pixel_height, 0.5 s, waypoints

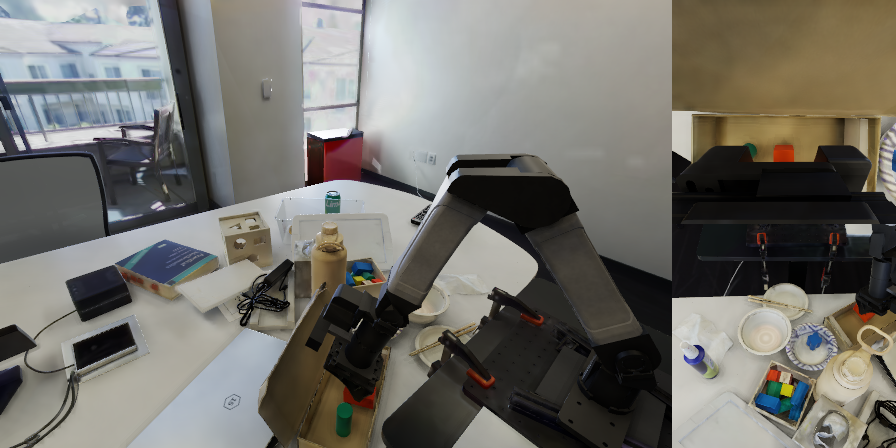R 66 598 416, -33 94 9, 30 1 95, 27. Camera 637, 1 47 88, 100 -3 0

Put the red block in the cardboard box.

R355389033502501503494
